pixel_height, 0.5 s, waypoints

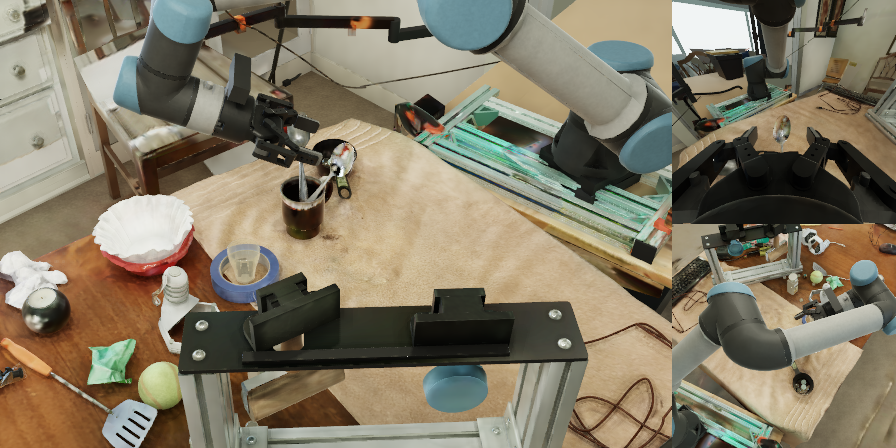R -33 721 1000, 91 40 6, 7 0 -100, 76. Camera 910, 0 67 75, 100 0 0

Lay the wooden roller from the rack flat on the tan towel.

R282203196517553528501
